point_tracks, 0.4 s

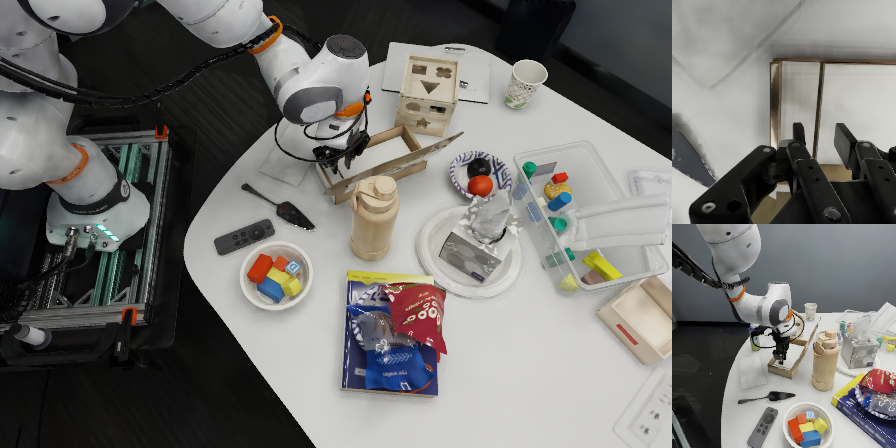R 11 -141 1042, -2 48 88, 90 -37 22, 31. Camera 918, 0 -47 -88
0: (342.4, 133.1, 0.937)
1: (331.2, 169.5, 1.037)
2: (350.1, 162.4, 1.048)

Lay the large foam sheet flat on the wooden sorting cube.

0: (345.1, 140.4, 0.961)
1: (335.0, 175.1, 1.062)
2: (353.1, 168.0, 1.072)
